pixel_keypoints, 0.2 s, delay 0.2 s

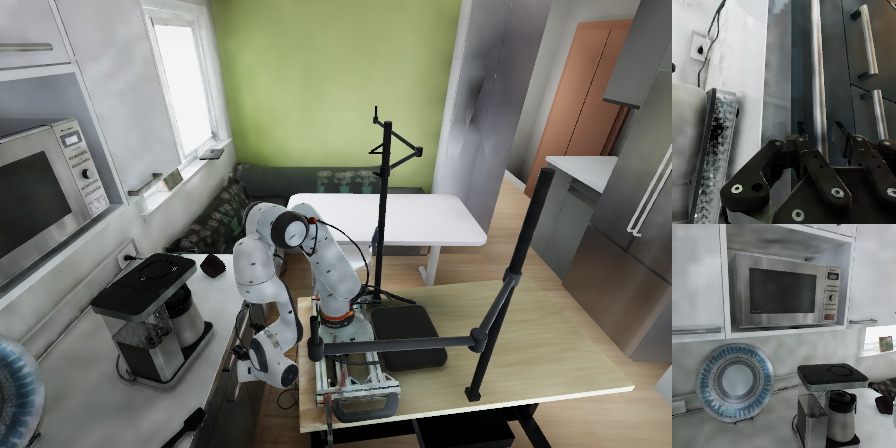R -371 488 1208, -68 9 72, 55 72 42, 35. Camera 976, 0 -87 -50

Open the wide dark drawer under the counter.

R415706512393689510405703513
